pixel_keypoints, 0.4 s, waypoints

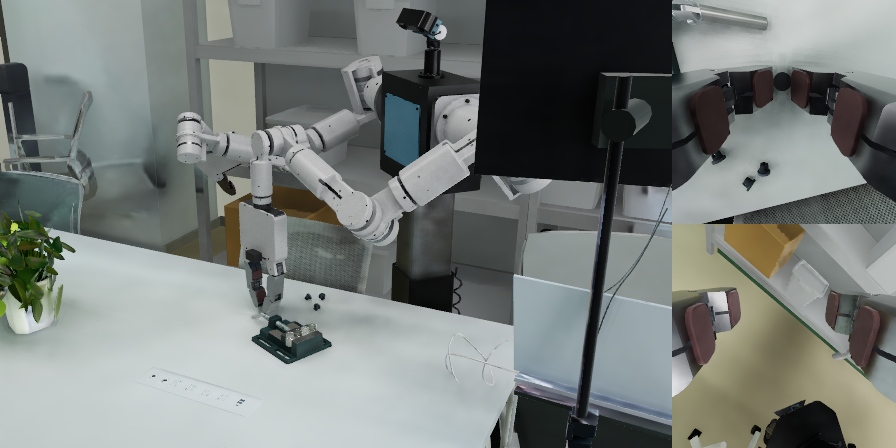R -296 -140 2435, 26 33 91, 91 -40 -11, 101. L -189 221 1945, 0 94 34, -64 -26 72, 23. Camera 885, 0 -94 -34

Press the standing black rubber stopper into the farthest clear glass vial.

R398416500 L428561500426620499433626501
